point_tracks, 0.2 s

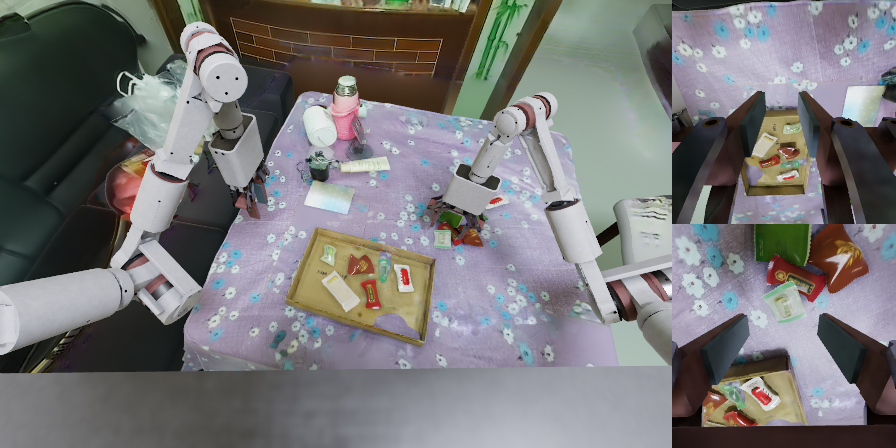R 267 12 770, -2 54 84, 86 43 -26, 62. L -156 -37 639, 0 54 84, 29 -81 52, 30. Base. Head 0 57. Camera 716, 1 -54 -84
0: (464.8, 198.7, 0.669)
1: (431.0, 221.8, 0.780)
2: (463.5, 236.7, 0.759)
10: (243.6, 163.5, 0.538)
11: (263.1, 196.0, 0.652)
12: (252.8, 215.4, 0.626)
base: (0.000, 0.000, 0.000)
head: (0.000, 1.000)

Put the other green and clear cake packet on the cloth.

0: (462.1, 200.5, 0.676)
1: (428.7, 222.9, 0.787)
2: (460.7, 237.7, 0.767)
10: (243.6, 163.5, 0.538)
11: (263.1, 195.9, 0.653)
12: (252.7, 215.5, 0.626)
head: (0.000, 0.999)
